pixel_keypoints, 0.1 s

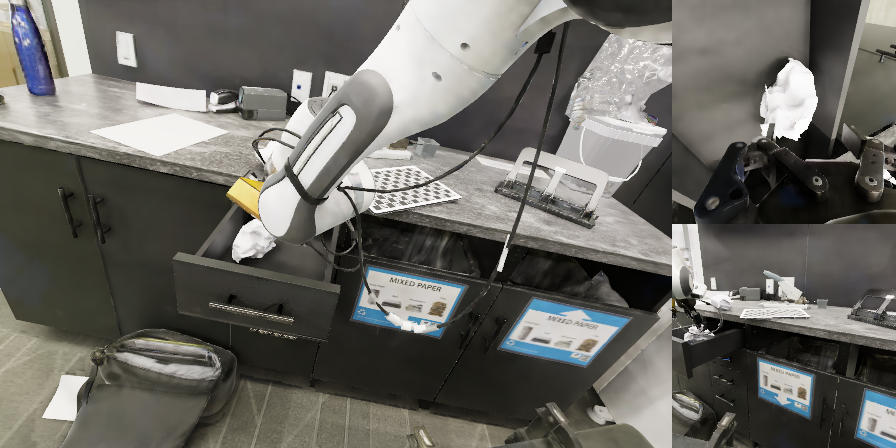R -168 -14 723, -47 42 78, -79 -60 -15, 81. Camera 358, 18 -83 -52

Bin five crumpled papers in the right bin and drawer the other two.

R448382400455453428407415411
